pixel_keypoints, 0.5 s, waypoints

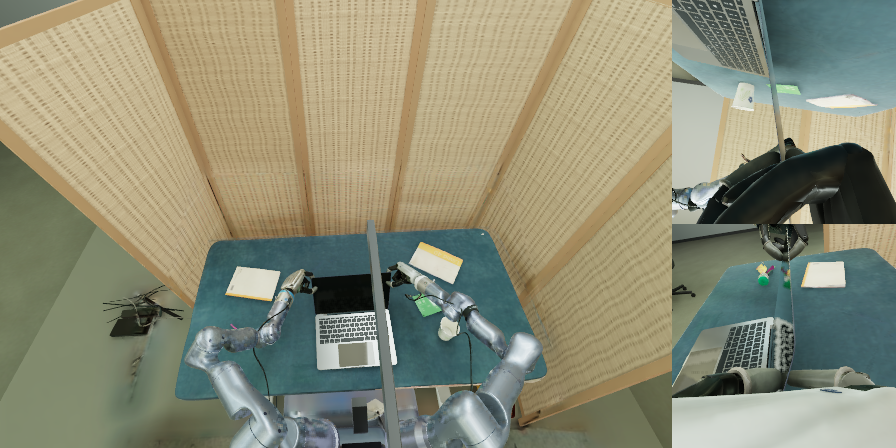R 194 222 1225, -89 38 27, -6 -68 73, 4, tips -7 100 104, -29 110 141, -33 74 91, -46 78 77, -59 77 63. L -74 243 1220, 91 26 31, -6 -68 73, 3, tips 2 109 95, 25 115 126, 34 86 85, 42 90 62, 55 91 47. Camera 1272, -2 -63 -78

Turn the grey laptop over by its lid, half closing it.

R582547457551561468551557460t500500500i500499500 L449561457480565460480570468t500500500i500500500
